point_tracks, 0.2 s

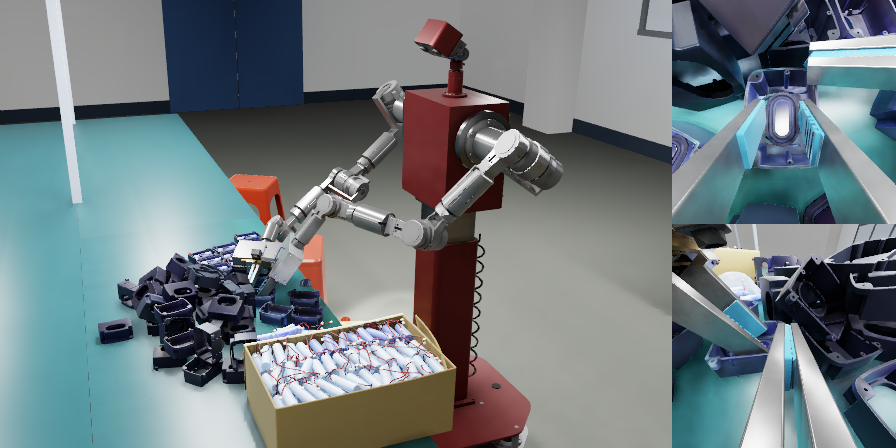R -228 157 1890, -15 54 -83, -99 -6 14, 0. L -195 183 1866, -57 78 26, -2 -34 94, 29. Camera 840, 0 -94 -34
0: (261.0, 256.8, 1.989)
1: (254.2, 283.1, 1.888)
2: (247.0, 282.6, 1.891)
10: (287.4, 258.4, 1.835)
11: (263.0, 289.2, 1.890)
12: (261.6, 297.2, 1.843)

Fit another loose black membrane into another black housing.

0: (261.1, 256.8, 1.989)
1: (254.3, 283.1, 1.888)
2: (247.0, 282.5, 1.891)
10: (287.0, 258.4, 1.833)
11: (262.4, 290.0, 1.883)
12: (261.3, 296.3, 1.847)
